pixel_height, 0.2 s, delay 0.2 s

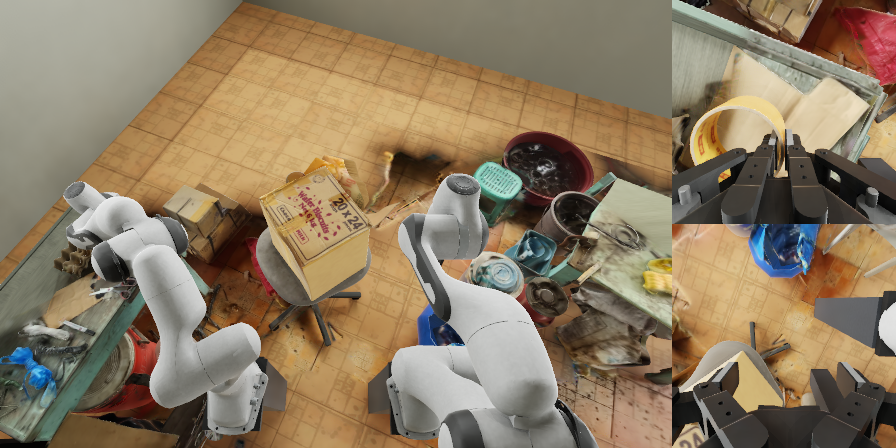R 284 959 430, 1 100 -4, 0 -4 -100, 85. L -793 1307 649, 2 100 2, 100 -2 -2, 6. Camera 1388, 2 88 48, 100 -2 0

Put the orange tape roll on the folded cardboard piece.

L126237068498500502494
